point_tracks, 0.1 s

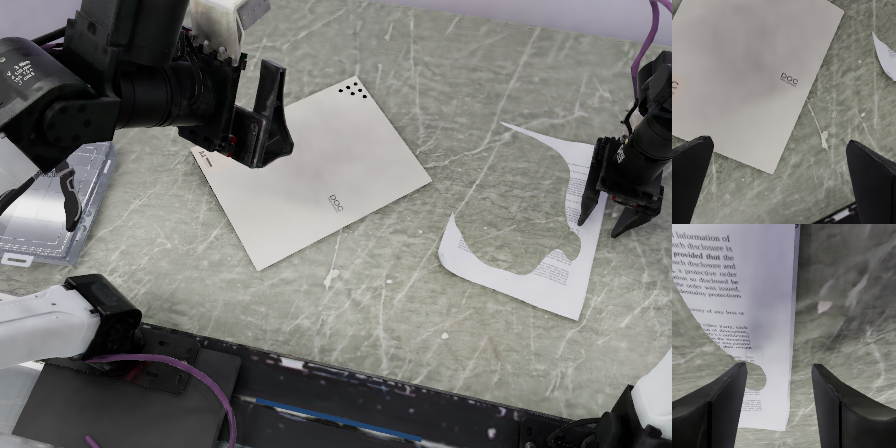R 389 -6 784, -1 48 88, 92 35 -19, 46. L -91 -109 592, 55 -19 82, 79 43 -43, 90. Camera 712, 0 -47 -88
0: (641.1, 174.1, 0.679)
1: (577.3, 212.5, 0.790)
2: (622.5, 228.1, 0.778)
10: (167.3, 131.1, 0.494)
11: (291.3, 144.5, 0.569)
12: (219.6, 109.4, 0.616)

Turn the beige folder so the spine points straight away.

0: (634.5, 184.5, 0.692)
1: (572.8, 220.4, 0.803)
2: (616.9, 235.8, 0.791)
10: (167.3, 131.0, 0.494)
11: (291.3, 144.4, 0.569)
12: (219.6, 109.3, 0.616)
